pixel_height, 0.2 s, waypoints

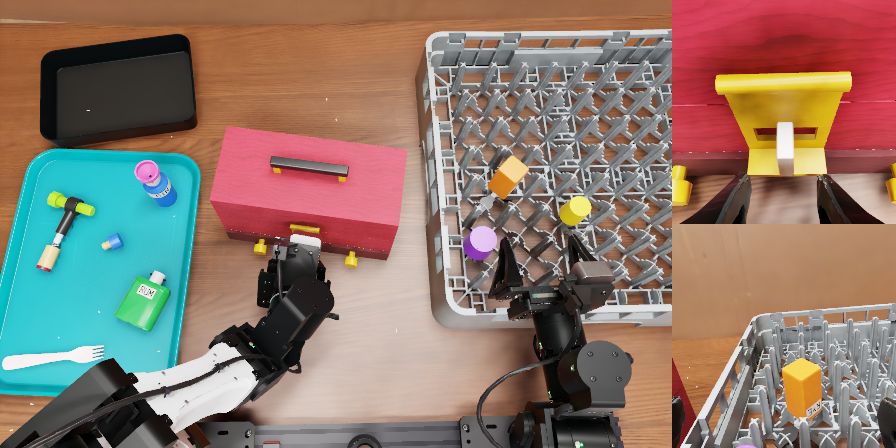R 275 713 221, -9 2 100, 99 11 8, 88. L -48 839 242, 11 55 83, 99 3 -15, 30. Camera 907, 1 94 33, 100 -1 0

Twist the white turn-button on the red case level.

R540246194 L305247076504499498501
